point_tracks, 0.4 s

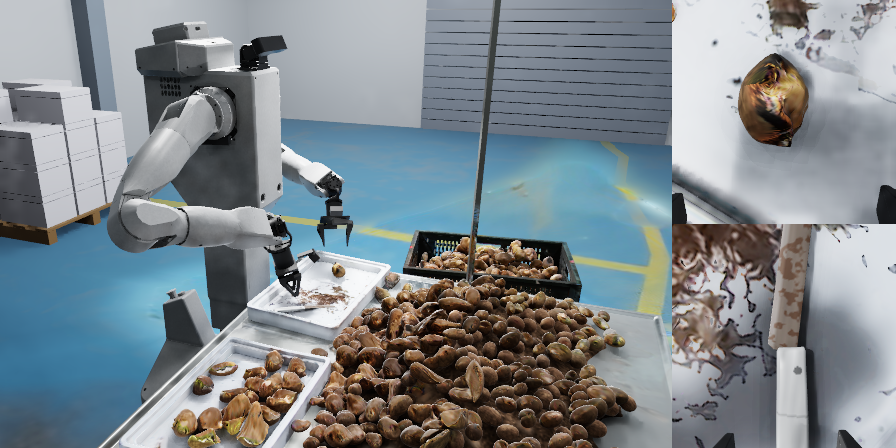R -128 200 1787, 26 89 39, 22 34 -91, 42. L -1 67 2062, 4 95 -32, -100 2 -8, 78. Camera 886, 0 -94 -34
0: (282.1, 255.8, 1.740)
1: (292.1, 285.7, 1.815)
2: (295.3, 294.7, 1.759)
10: (334.3, 210.8, 2.100)
11: (321.7, 243.5, 2.058)
12: (349.7, 242.9, 2.066)

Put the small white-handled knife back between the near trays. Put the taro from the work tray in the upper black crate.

0: (283.3, 255.2, 1.738)
1: (293.4, 285.2, 1.813)
2: (296.7, 294.3, 1.755)
10: (336.8, 212.8, 2.097)
11: (324.3, 245.7, 2.056)
12: (352.7, 244.8, 2.063)
